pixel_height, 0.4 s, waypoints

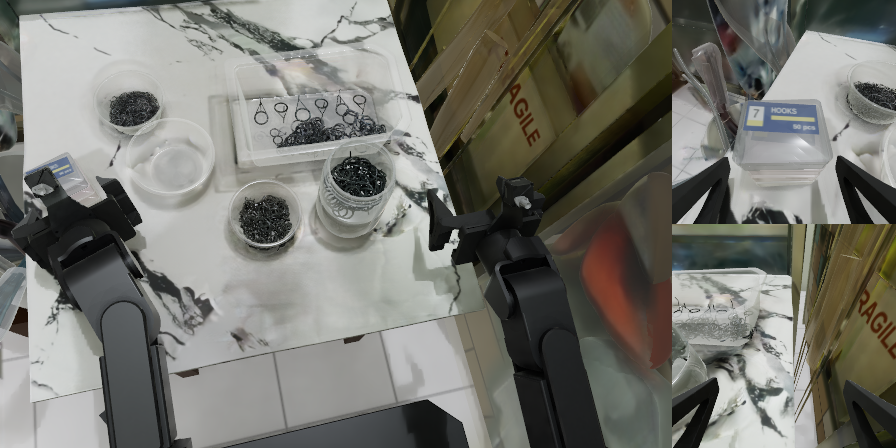R 242 626 290, -23 34 91, 97 1 24, 99. L -278 659 270, -50 47 73, 83 0 56, 84. Camera 718, 10 93 35, 99 -10 0

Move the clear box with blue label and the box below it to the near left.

R467192092500500500499 L068198058500501500501
